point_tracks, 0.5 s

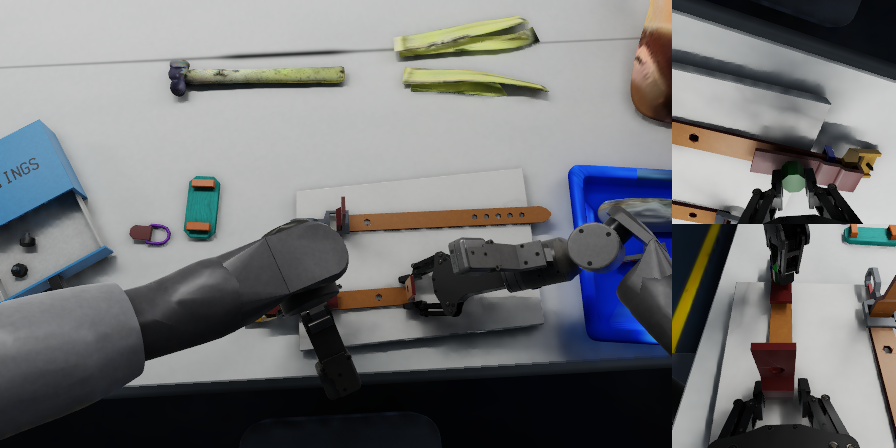R 106 98 822, -85 25 46, -13 -95 28, 31. L -38 105 798, 0 26 97, -92 38 -10, 21. Camera 850, 0 -28 -96
0: (491.0, 274.4, 0.766)
1: (412.7, 310.0, 0.814)
2: (406.8, 274.9, 0.829)
10: (304.8, 286.0, 0.682)
11: (295.5, 304.7, 0.796)
12: (322.4, 293.3, 0.800)

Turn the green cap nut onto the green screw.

0: (491.0, 274.3, 0.766)
1: (412.8, 309.9, 0.814)
2: (406.8, 274.9, 0.829)
10: (302.5, 288.4, 0.684)
11: (297.5, 302.3, 0.799)
12: (317.5, 302.1, 0.799)
